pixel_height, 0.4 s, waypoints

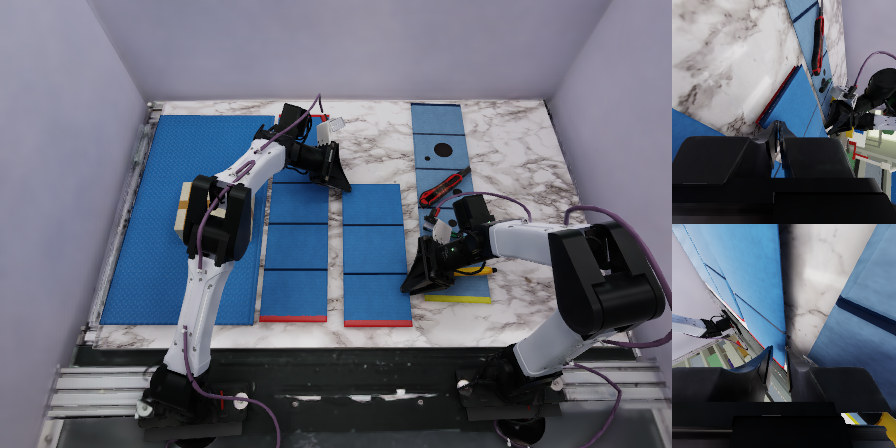R 163 828 315, -73 68 -2, 68 73 2, 20. L 24 812 569, 86 51 5, 47 -74 -48, 0. Camera 851, 0 87 49, 100 0 0

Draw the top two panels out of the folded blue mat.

R416287022500500500502 L344187032499499502500
